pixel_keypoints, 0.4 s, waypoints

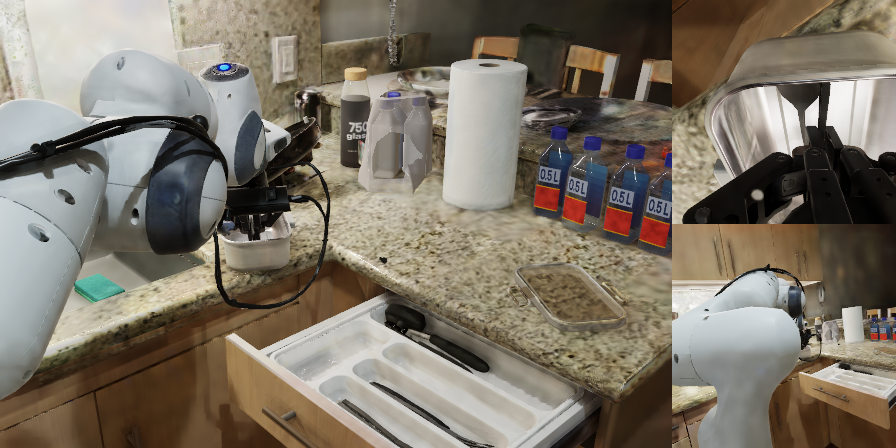R -144 21 1235, 4 69 72, -100 9 -3, 4. Camera 553, 0 -92 -40

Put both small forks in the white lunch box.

R410448503430519504409522504
